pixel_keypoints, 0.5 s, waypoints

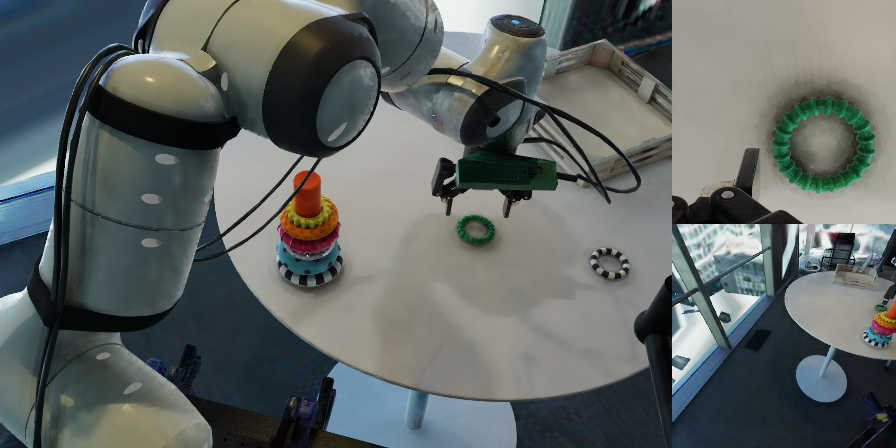R 229 -18 1116, 0 68 73, -100 -4 4, 88. Camera 881, 0 -66 -75

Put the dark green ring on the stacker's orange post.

R654398502675482504609477504
